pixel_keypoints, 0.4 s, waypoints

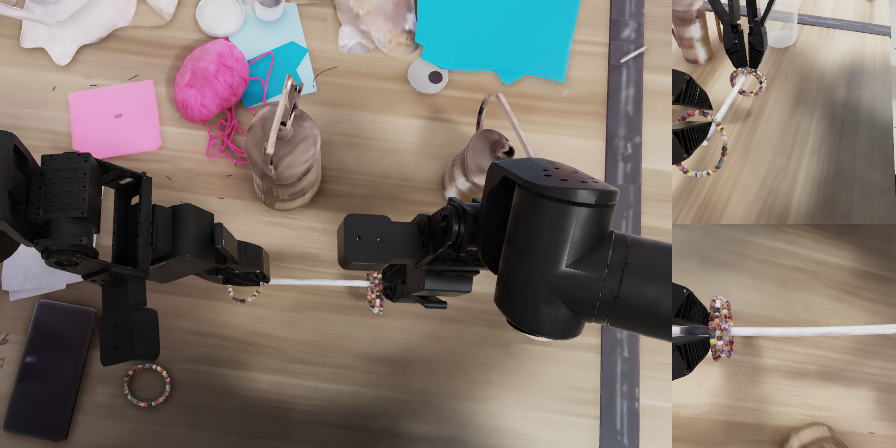R 70 69 915, -31 30 90, -5 -95 30, 7. L -87 51 843, 60 26 76, -80 27 54, 9. Camera 974, 0 -30 -96

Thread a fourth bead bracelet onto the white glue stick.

R602548500559601501558575499 L372535511444578506458572512
